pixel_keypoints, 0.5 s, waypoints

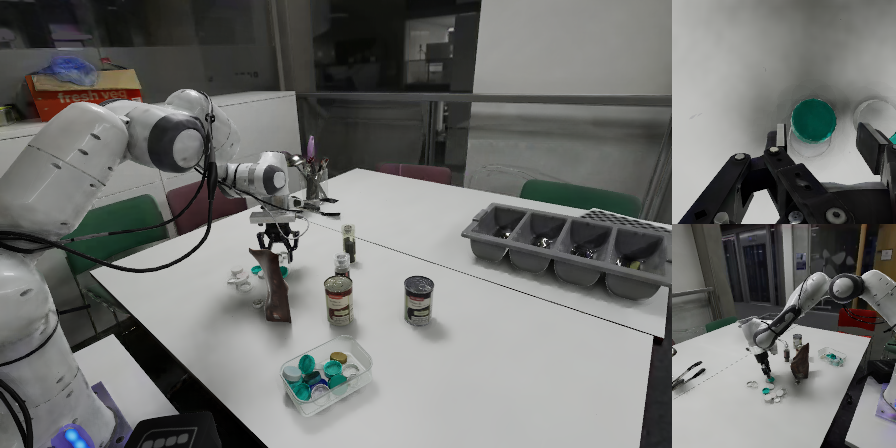R -180 118 1162, 5 98 19, -100 4 6, 57. Camera 636, -6 -91 -42

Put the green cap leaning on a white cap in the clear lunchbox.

R444516505456571502436570507
